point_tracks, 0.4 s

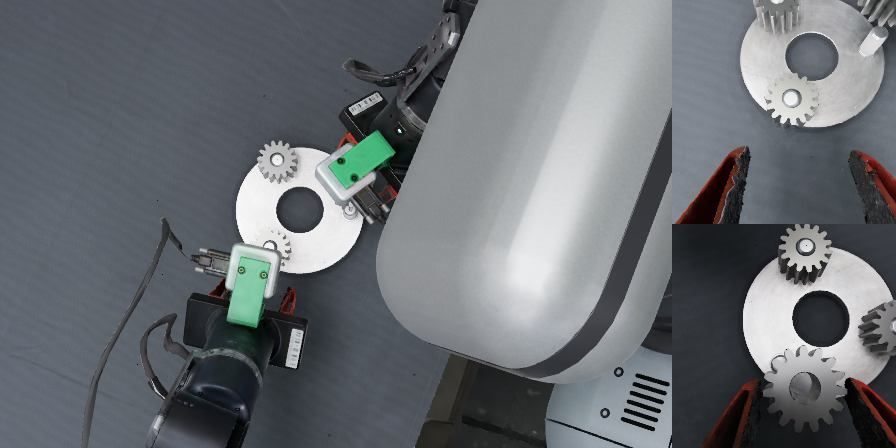R 19 -39 911, -42 44 79, -60 -79 12, 42. L -75 67 886, 12 -43 89, 98 21 -3, 51. Camera 960, 0 -17 -99
0: (414.0, 122.4, 0.816)
1: (373.8, 209.3, 0.907)
2: (336.9, 161.1, 0.914)
10: (231.4, 361.9, 0.779)
11: (294.7, 300.3, 0.885)
12: (223.9, 284.6, 0.887)

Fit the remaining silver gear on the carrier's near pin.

0: (413.5, 127.0, 0.818)
1: (369.4, 210.2, 0.908)
2: (339.1, 171.3, 0.915)
10: (231.7, 361.9, 0.779)
11: (295.0, 300.2, 0.885)
12: (224.0, 284.5, 0.887)
